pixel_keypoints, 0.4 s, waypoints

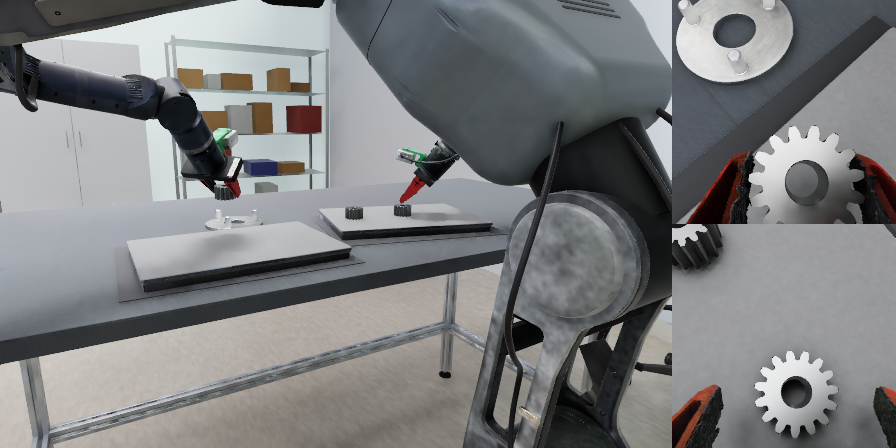R 175 -66 1078, -61 69 38, 33 -22 92, 67. L -220 -64 880, 15 53 84, 96 12 -24, 42. Camera 254, 0 -97 -23

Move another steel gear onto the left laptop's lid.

R604412503566471505572462499 L366393500401454502379451498
